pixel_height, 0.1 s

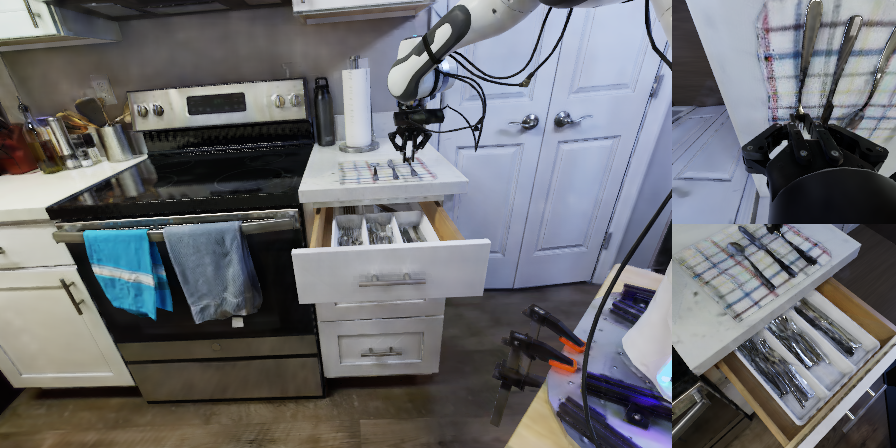R 216 289 1040, 1 98 18, -100 0 5, 22. Camera 318, -3 44 90, 100 7 0

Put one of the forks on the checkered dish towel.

R408159024501499501478
